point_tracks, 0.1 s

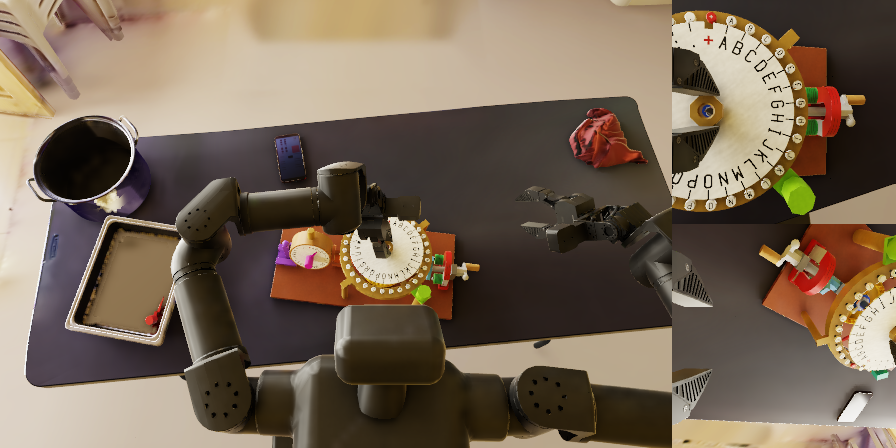R 445 -29 1194, -41 -7 91, -27 -94 -20, 60. L 123 53 1247, 28 41 87, -14 91 -39, 30. Camera 1351, -2 -39 -92
0: (565.9, 214.8, 1.085)
1: (527.4, 227.7, 1.202)
2: (520.7, 195.8, 1.186)
10: (375.5, 225.7, 1.143)
11: (384.7, 255.0, 1.238)
12: (386.7, 236.3, 1.257)

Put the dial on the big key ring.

0: (565.9, 214.8, 1.085)
1: (527.5, 227.8, 1.202)
2: (520.7, 195.7, 1.186)
10: (375.5, 226.3, 1.147)
11: (385.2, 249.9, 1.247)
12: (386.0, 242.4, 1.255)
